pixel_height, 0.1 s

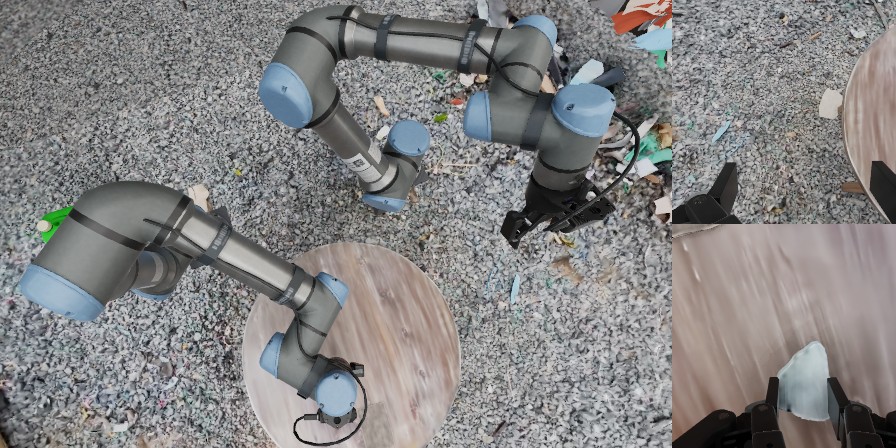R 0 1011 -147, -1 100 0, -100 -1 -2, 34. L 400 721 140, 18 88 -45, -93 1 -37, 88. Camera 1057, 0 97 23, 100 0 0

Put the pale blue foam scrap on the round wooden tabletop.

R363344037500480500466
